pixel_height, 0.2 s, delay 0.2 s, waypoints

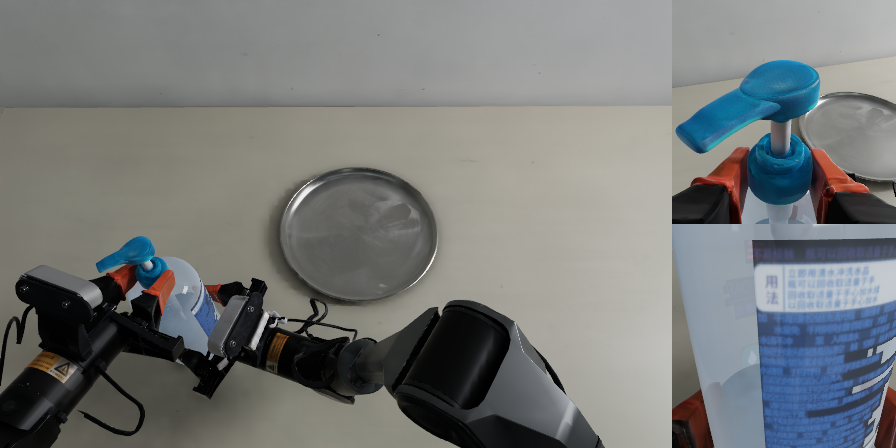R -201 652 266, -92 12 36, 37 -1 93, 80. L -213 523 264, 34 29 89, 94 -1 -35, 36. Camera 727, 0 84 54, 100 0 0

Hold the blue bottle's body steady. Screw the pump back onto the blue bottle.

R188319075500500501459 L152276205501501500464
